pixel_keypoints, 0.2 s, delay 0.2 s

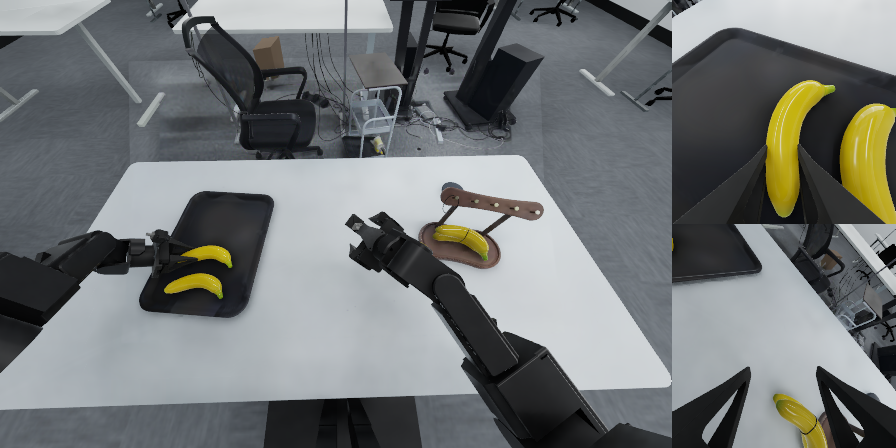R 66 23 518, -37 -26 89, 60 -80 1, 74. L -428 92 638, 69 8 72, 39 79 -46, 30. Base. Camera 626, 0 -51 -86

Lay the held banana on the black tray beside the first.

R557542500514540500539489500 L304547502360564489357527514 B500500500
